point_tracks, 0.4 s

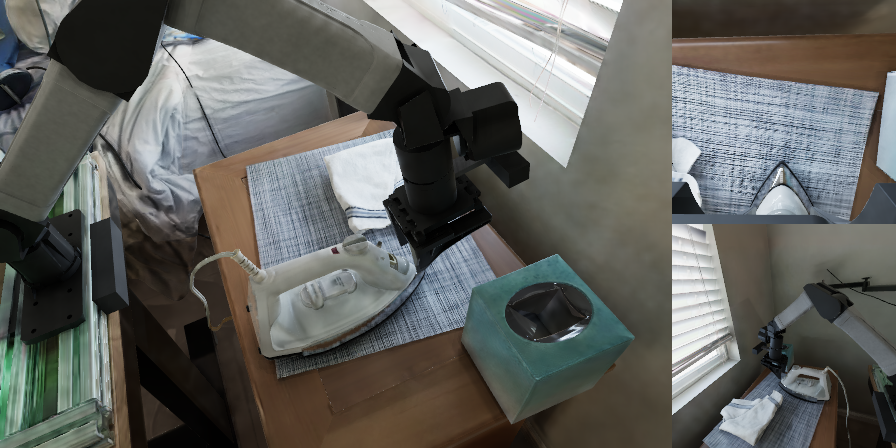R 102 38 596, 29 58 76, 35 68 -65, 47. Camera 551, -13 -66 -74
0: (394.8, 196.7, 0.504)
1: (400.4, 235.1, 0.617)
2: (423.3, 271.1, 0.574)

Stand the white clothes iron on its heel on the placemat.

0: (394.9, 188.2, 0.496)
1: (398.8, 225.6, 0.614)
2: (426.8, 267.9, 0.562)
